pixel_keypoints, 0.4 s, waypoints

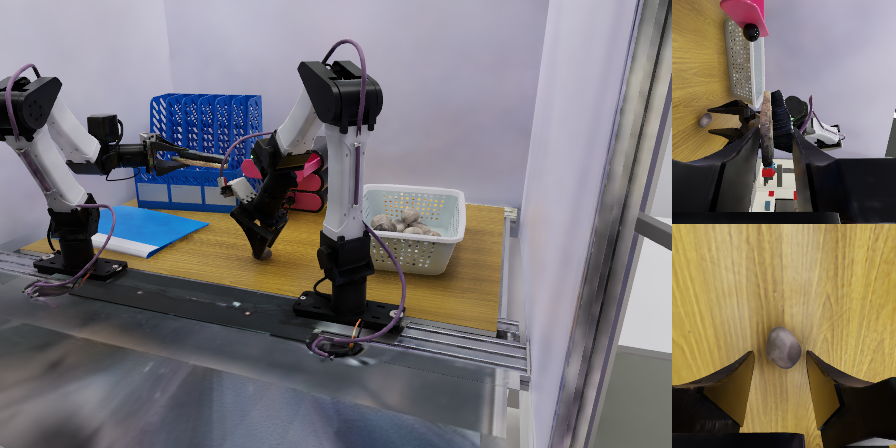R -170 51 1136, -48 72 50, 31 -39 87, 53. L -367 -162 1201, 95 -8 29, 2 -94 -35, 32. Camera 493, 0 -93 -36

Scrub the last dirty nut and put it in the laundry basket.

R444481516416551507430532513 L296403500349394505349407495
